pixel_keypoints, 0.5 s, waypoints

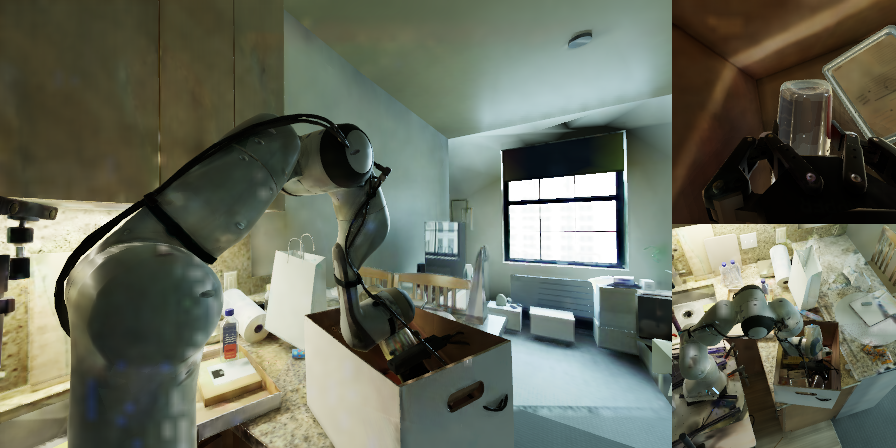R 247 465 620, 45 80 -40, -89 38 -26, 66. Camera 498, -1 -100 1

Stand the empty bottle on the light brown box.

R568674491605741484589758501
